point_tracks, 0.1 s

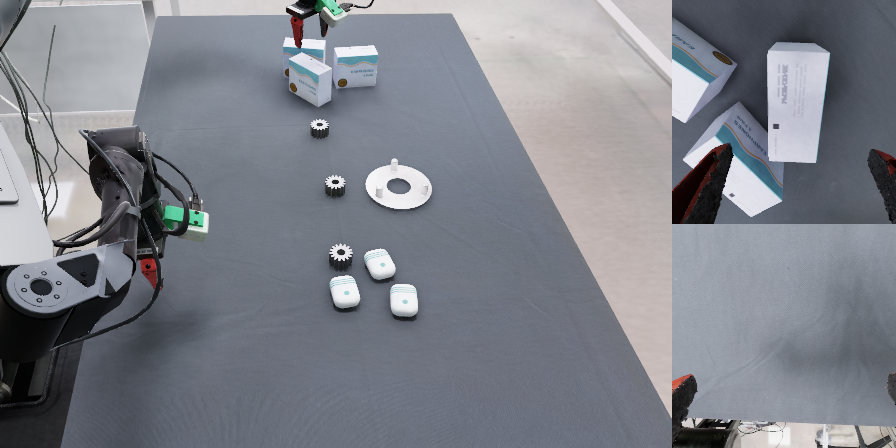R -284 55 945, 2 66 75, 11 75 -66, 99. L -59 -429 1361, -3 70 71, -69 50 -53, 76. Camera 820, 4 -71 -71
0: (137.1, 207.0, 0.854)
1: (160.6, 230.0, 0.984)
2: (154.0, 289.1, 0.906)
10: (310.3, -15.1, 1.276)
11: (295.1, 43.9, 1.336)
12: (324.8, 29.9, 1.387)

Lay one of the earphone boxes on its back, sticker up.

10: (310.5, -14.9, 1.276)
11: (295.2, 44.1, 1.336)
12: (325.0, 30.0, 1.387)
